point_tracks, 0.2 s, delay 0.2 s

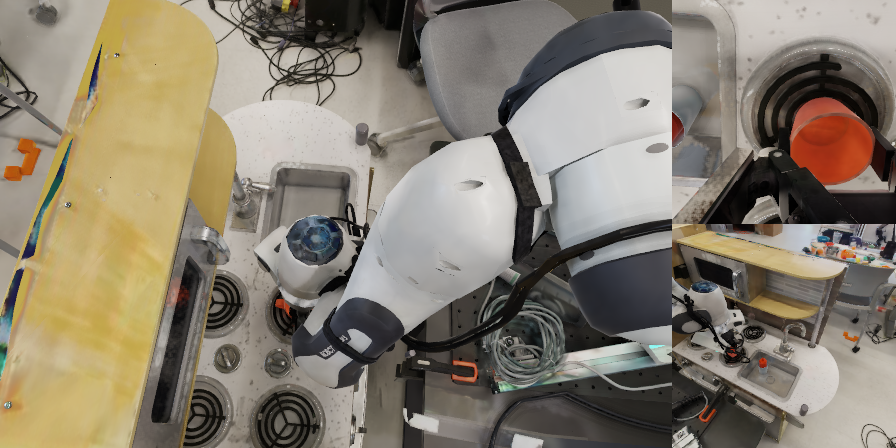R -65 150 917, -10 39 91, 2 92 -39, 58. Camera 952, 0 -39 -92
0: (303.1, 288.0, 0.807)
1: (300.6, 285.6, 0.932)
2: (300.1, 327.3, 0.902)

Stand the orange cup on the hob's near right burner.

0: (302.9, 288.6, 0.807)
1: (300.4, 281.1, 0.935)
2: (299.8, 332.6, 0.898)
